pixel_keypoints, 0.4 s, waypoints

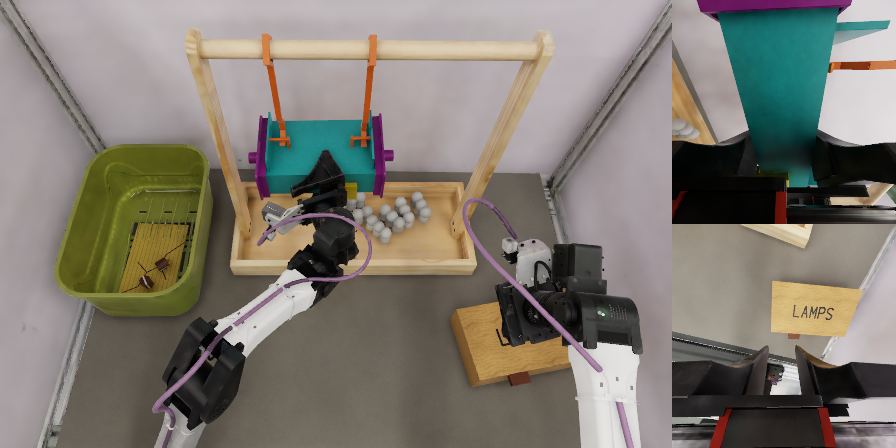R 315 176 826, -11 11 99, 97 -22 13, 43. L -24 -111 936, -37 -82 44, 0 -48 -88, 64. Camera 1050, 1 -50 -86

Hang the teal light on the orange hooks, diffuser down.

R719664500663659500698644500 L511495499489411520488431481
